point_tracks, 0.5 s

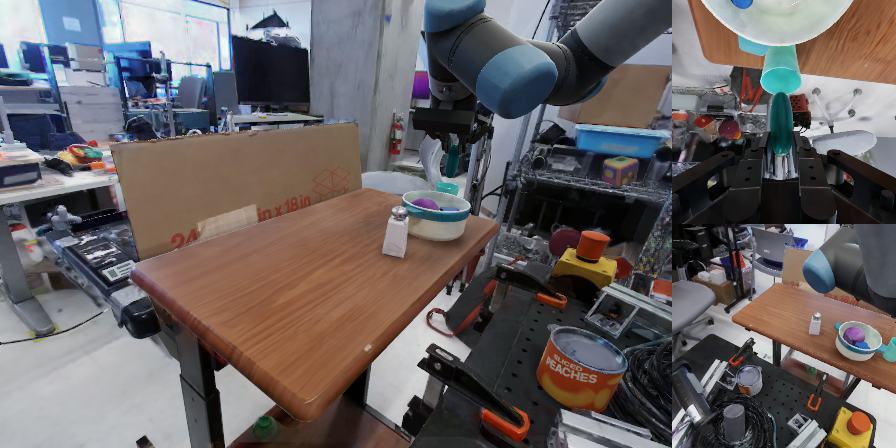R 238 -158 677, 30 43 85, -87 -23 43, 19. Camera 251, 6 -92 -38
0: (453.9, 100.7, 0.576)
1: (464.4, 146.4, 0.669)
2: (444.6, 144.0, 0.686)

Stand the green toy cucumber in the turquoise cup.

0: (450.2, 118.2, 0.587)
1: (456.2, 160.0, 0.684)
2: (446.2, 158.6, 0.693)
